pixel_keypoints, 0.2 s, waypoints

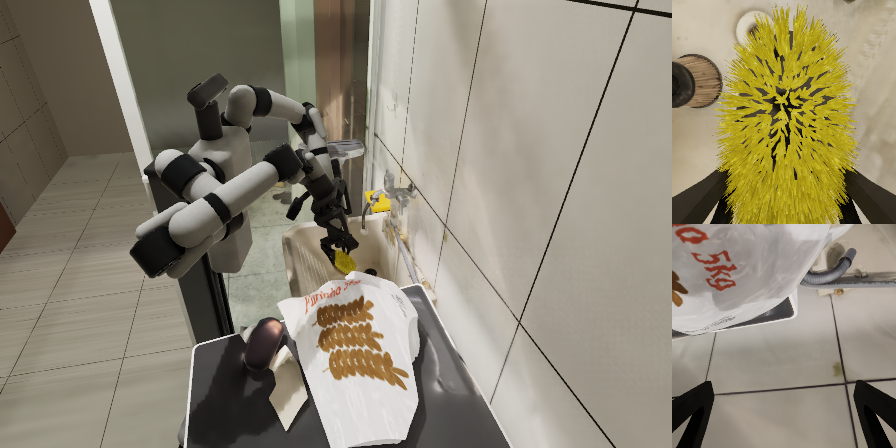R 24 -7 980, 55 72 42, 10 -56 82, 89. L 13 129 1502, 14 91 38, -81 33 -49, 57. Camera 1107, 0 -83 -56

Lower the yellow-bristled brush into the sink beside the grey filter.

L501518511500567511514556508
